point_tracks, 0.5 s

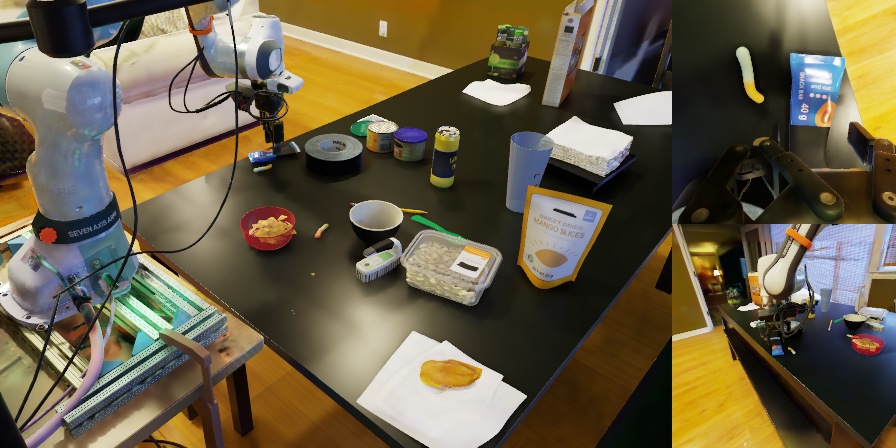R -172 -213 1516, 0 82 57, -38 -53 76, 68. Camera 716, 0 -82 -57
0: (269.8, 104.5, 1.448)
1: (277.6, 153.0, 1.483)
2: (268.3, 139.5, 1.550)

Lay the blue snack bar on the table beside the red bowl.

0: (270.5, 110.3, 1.460)
1: (278.2, 158.3, 1.494)
2: (269.0, 144.6, 1.562)
